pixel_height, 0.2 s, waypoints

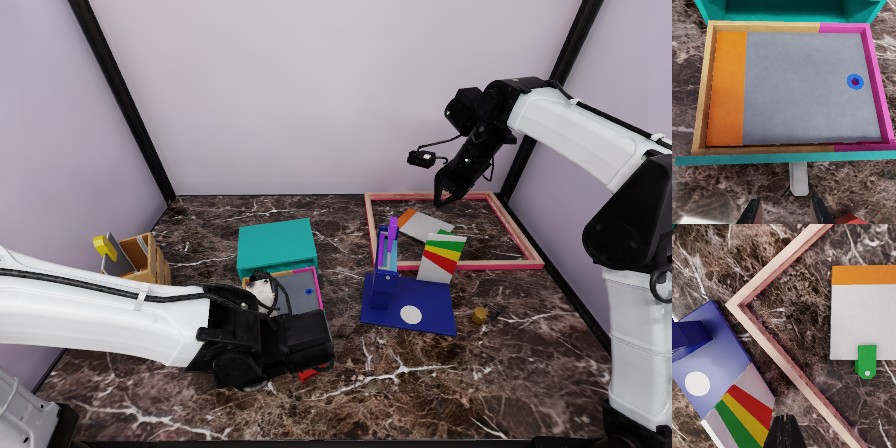R 225 380 519, -25 95 17, 65 4 76, 0. L -115 489 275, -7 76 65, 98 -8 19, 28. Camera 581, -1 65 76, 100 1 0

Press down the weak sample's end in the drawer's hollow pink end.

R420196228501514513500 L267321104491507483501
